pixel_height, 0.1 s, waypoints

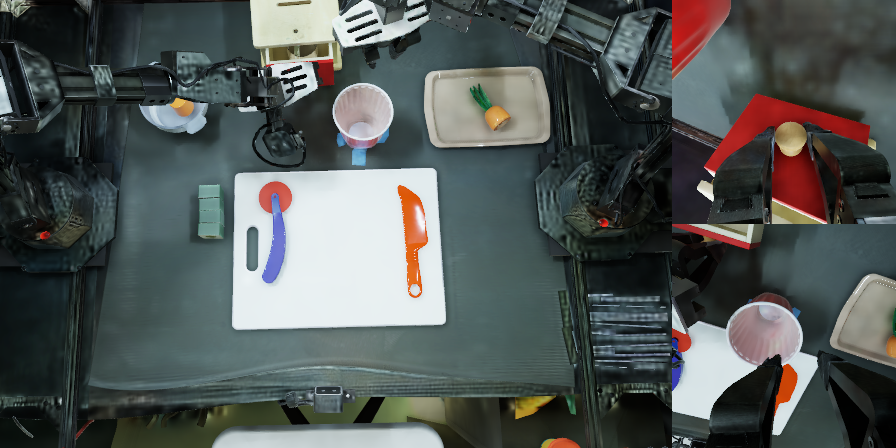R 66 774 409, -4 100 2, 92 3 39, 25. L -62 922 441, 39 84 39, -89 45 -8, 22. Camera 982, 0 98 20, 100 0 0

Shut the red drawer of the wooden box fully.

R406061208497501496501 L302071057500498500478
